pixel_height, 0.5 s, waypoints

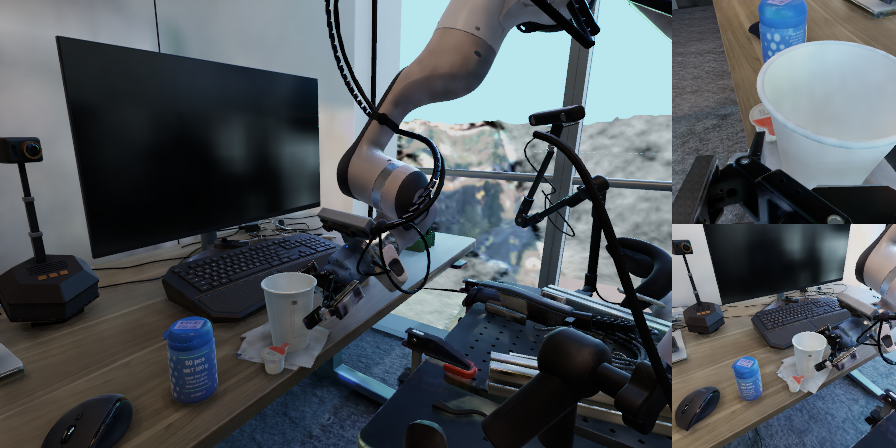R -75 286 564, -73 42 -54, -59 1 81, 88. Camera 340, 0 23 97, 100 0 0

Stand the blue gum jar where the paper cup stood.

R283314052500500502501
